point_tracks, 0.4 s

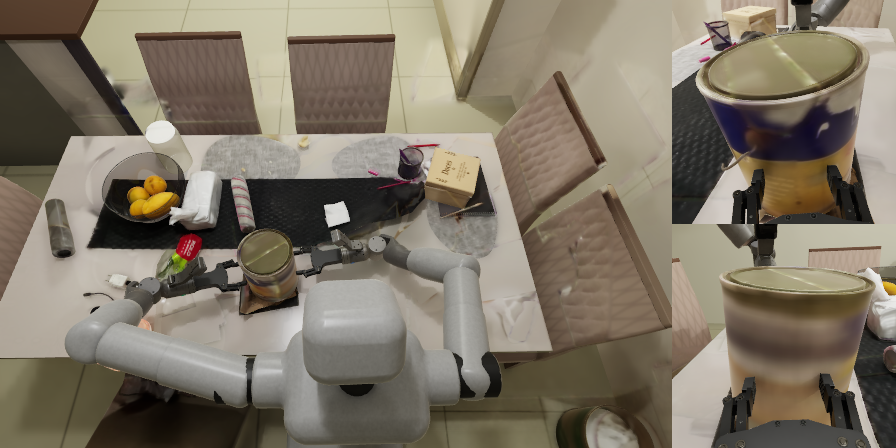R -120 123 1189, -98 16 -9, -18 -86 48, 61. L -296 155 1168, 90 -15 41, 34 83 -45, 60. Camera 1220, 0 -48 -88
0: (335.5, 256.4, 1.200)
1: (300.1, 274.4, 1.170)
2: (296.7, 251.3, 1.209)
10: (200.6, 281.7, 1.119)
11: (243.9, 285.2, 1.150)
12: (238.1, 262.5, 1.186)

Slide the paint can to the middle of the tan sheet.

0: (335.8, 251.5, 1.193)
1: (301.3, 271.8, 1.174)
2: (297.2, 249.2, 1.211)
10: (199.2, 281.2, 1.118)
11: (242.5, 284.7, 1.150)
12: (236.7, 262.2, 1.187)
